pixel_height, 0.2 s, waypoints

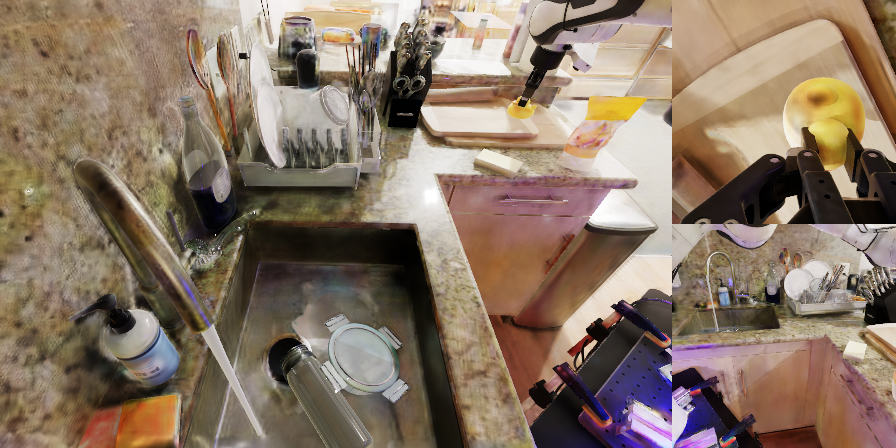R 576 388 972, 4 97 23, -53 22 -82, 24. Camera 669, 1 68 73, 100 -2 0

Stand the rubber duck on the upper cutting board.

R519103266501496504476
